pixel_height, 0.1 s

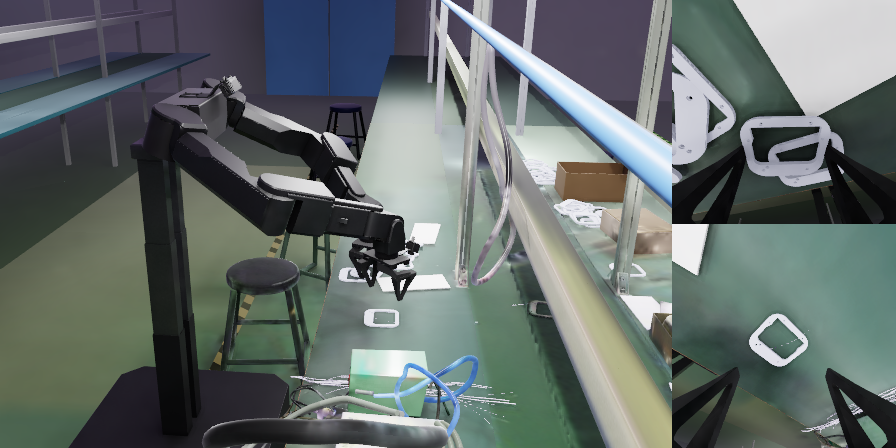R 122 724 1519, 0 100 0, 63 0 -77, 98. L 93 792 1799, -2 100 0, -44 -1 -90, 87. Camera 809, 0 34 94, 100 0 0

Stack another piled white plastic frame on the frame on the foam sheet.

R385290083501500501501 L368262035500500500493
